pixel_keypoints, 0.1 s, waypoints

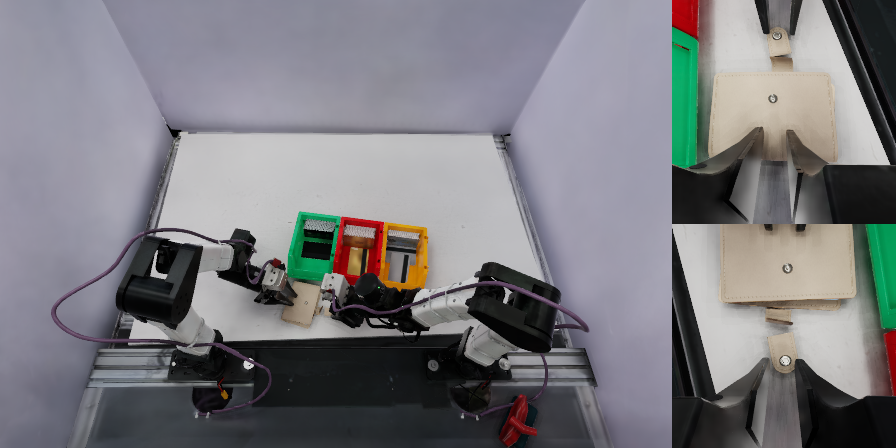R -3 225 955, -78 14 61, 25 -82 51, 20. L -115 193 961, 88 40 24, -24 82 -52, 18. Camera 957, 1 -52 -86

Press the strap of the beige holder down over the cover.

R535624479494632481497614478 L413585502453624502458600505
